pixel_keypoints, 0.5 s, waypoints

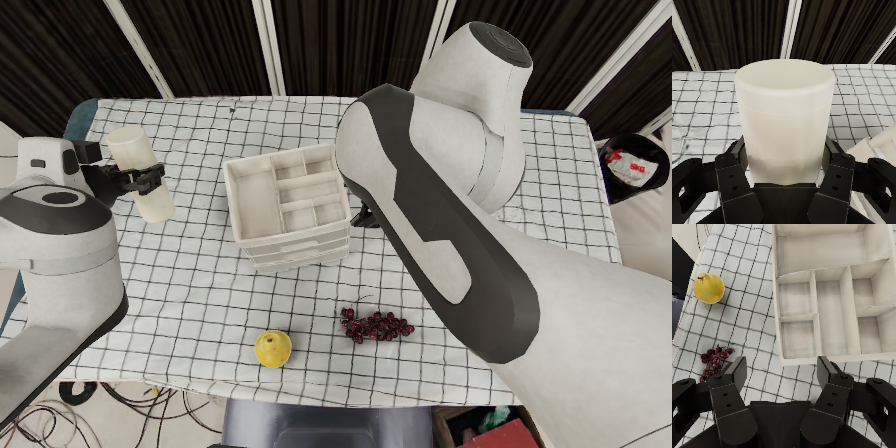R 32 -38 629, -37 40 84, -15 -92 37, 62. L -345 -96 675, 18 -39 90, 98 10 -15, 58. Camera 861, -1 -36 -93

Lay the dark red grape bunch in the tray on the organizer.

R572500426542579448536509448 L284481613335435583317429573
